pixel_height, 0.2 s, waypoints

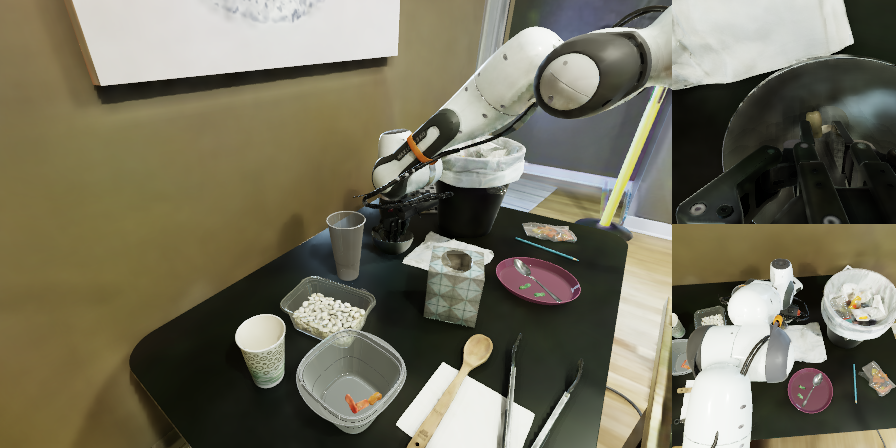R 147 544 870, 2 100 1, -81 2 -59, 20. Camera 562, -2 47 88, 100 4 0

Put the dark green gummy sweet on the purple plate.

R392248018499498502501
